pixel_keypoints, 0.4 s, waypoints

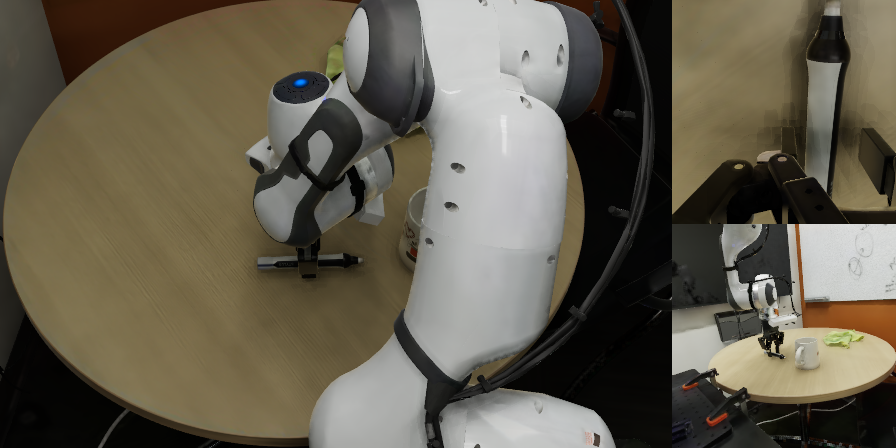R -39 52 1440, 1 64 77, 2 77 -64, 44. Camera 1168, 0 -63 -77

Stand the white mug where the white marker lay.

R472454484474508486474564483
